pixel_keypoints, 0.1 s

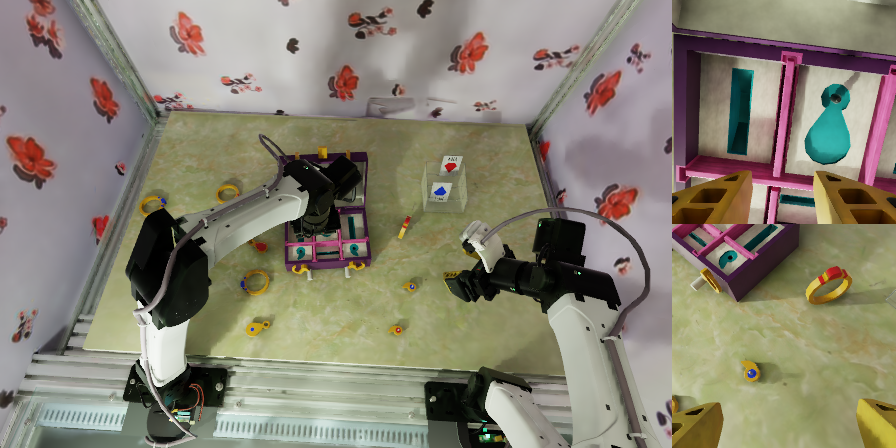R 244 79 680, -52 -8 85, 68 -64 35, 65. L -49 10 787, -6 26 96, 98 -16 10, 31. Camera 784, 1 -47 -88

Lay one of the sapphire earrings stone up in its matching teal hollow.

R680578500609584498635537502 L436474440455498449430511442
